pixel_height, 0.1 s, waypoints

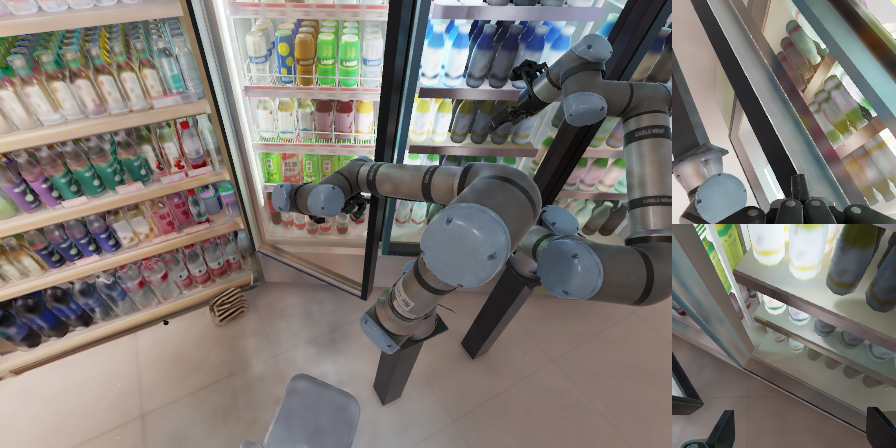R 509 549 942, -21 87 43, 91 1 42, 88. L 100 716 785, 77 45 45, -24 -46 86, 0. Camera 1166, 0 72 69, 100 0 0

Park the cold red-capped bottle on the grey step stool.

L364201450500500500540
